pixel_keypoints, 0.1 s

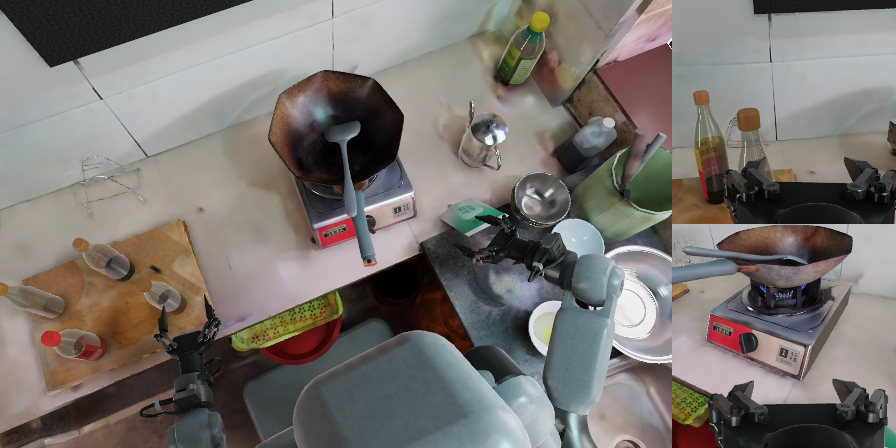R 306 17 1168, -63 -28 73, 64 -72 27, 89. L -330 171 1082, -27 -80 54, 96 -25 11, 89. Camera 1312, 0 -33 -94

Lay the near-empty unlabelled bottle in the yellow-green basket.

L349696495369609497319628498
